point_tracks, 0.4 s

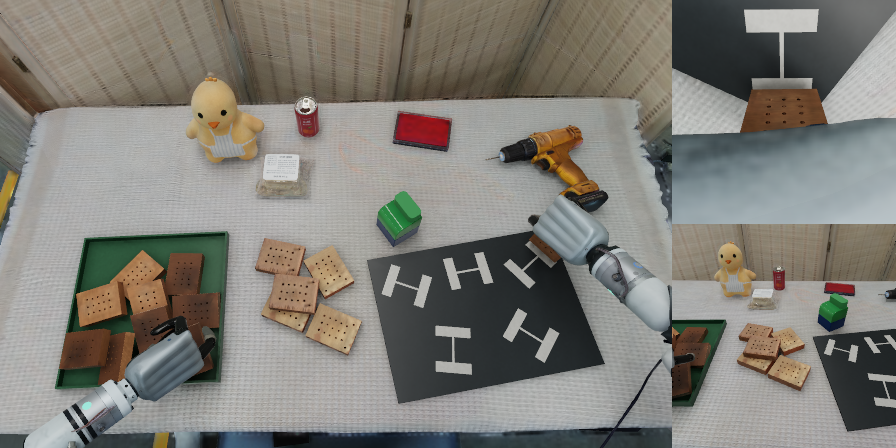R 417 17 854, 22 23 95, -64 -70 32, 65, tips -21 85 135, -30 139 150, -37 81 95, -41 87 70, -53 92 57. L -278 205 817, -18 -12 98, 94 -32 14, 82, tips 0 76 138, 12 148 148, 23 82 97, 37 84 82, 59 86 88. Camera 902, -2 -41 -91
0: (579.5, 217.2, 0.740)
1: (580.2, 249.8, 0.840)
2: (543.5, 217.4, 0.868)
3: (-0.021, 0.085, 0.135)
4: (-0.030, 0.139, 0.150)
5: (-0.037, 0.081, 0.095)
6: (-0.041, 0.087, 0.070)
7: (-0.053, 0.092, 0.057)
10: (167.0, 368.9, 0.700)
11: (206.7, 329.8, 0.824)
12: (150.1, 350.4, 0.810)
13: (0.000, 0.076, 0.138)
14: (0.012, 0.148, 0.148)
15: (0.023, 0.082, 0.097)
16: (0.037, 0.084, 0.082)
17: (0.059, 0.086, 0.088)

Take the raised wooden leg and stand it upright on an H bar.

0: (577.8, 219.4, 0.745)
1: (568.7, 243.1, 0.852)
2: (551.5, 227.8, 0.865)
10: (168.2, 368.3, 0.708)
11: (208.9, 329.1, 0.833)
12: (149.6, 350.7, 0.818)
13: (0.000, 0.077, 0.138)
